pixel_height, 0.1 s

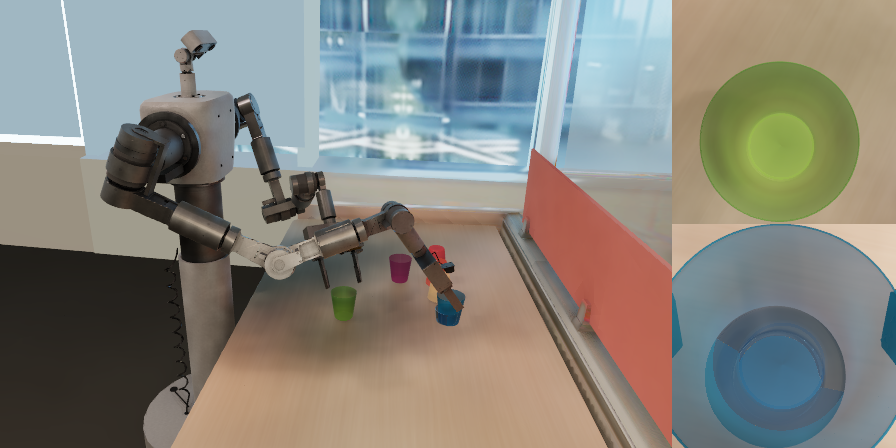R 321 694 1299, 57 82 6, 13 -1 -99, 77. L 21 686 1393, 22 82 -53, -92 -1 -39, 94. Camera 808, 0 34 94, 100 0 0

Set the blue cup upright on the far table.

R452303102500499500483 L345285110500500500500
